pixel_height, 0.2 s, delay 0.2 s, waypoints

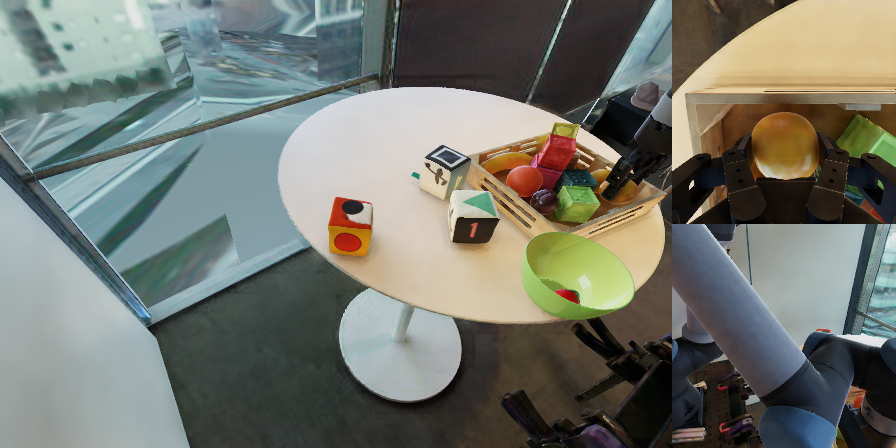R 596 441 524, 0 100 0, -92 0 -40, 53. Camera 501, 0 72 69, 100 0 0

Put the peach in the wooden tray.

R616194045500500500460
